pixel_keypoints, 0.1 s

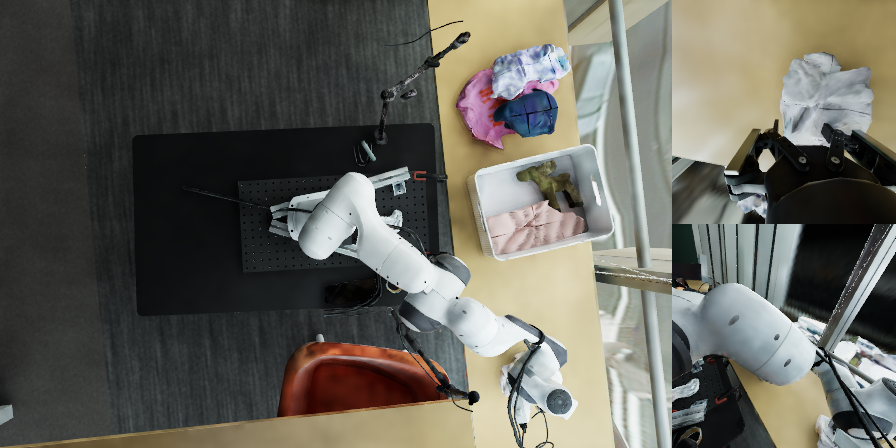R 635 516 1945, 12 12 98, -18 -97 14, 74. Camera 2008, 1 -2 -100

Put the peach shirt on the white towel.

R709750475704765476697716477
